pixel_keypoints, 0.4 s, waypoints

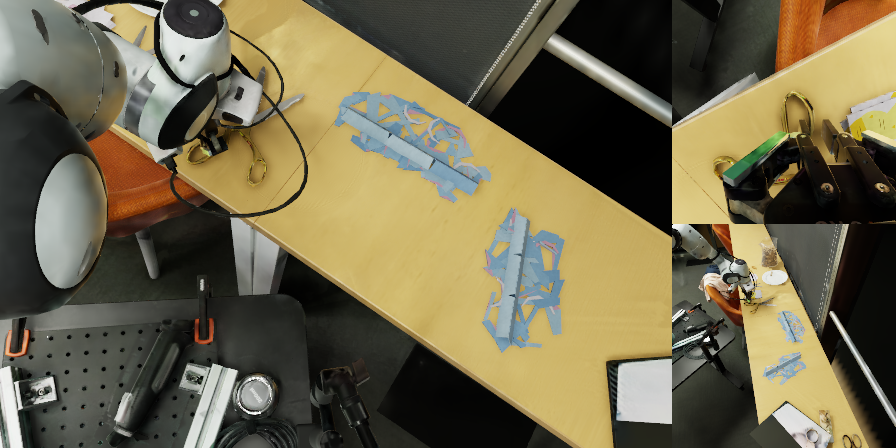R -235 -151 916, -21 26 94, -49 -86 12, 23. Camera 852, 15 -34 -93

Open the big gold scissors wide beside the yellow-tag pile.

R363301445370369452359341451
